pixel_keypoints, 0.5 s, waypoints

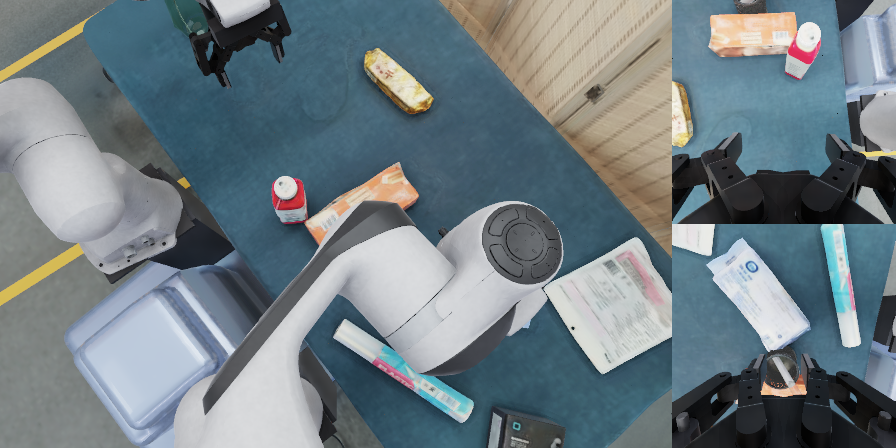R 163 75 708, 3 18 98, -74 67 -10, 37. L -133 -246 749, 9 42 90, -86 49 -14, 85. Camera 969, 0 -19 -98

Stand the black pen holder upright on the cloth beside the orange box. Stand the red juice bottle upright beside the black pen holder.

R587468696586472667565512664 L425251707411363623468345618
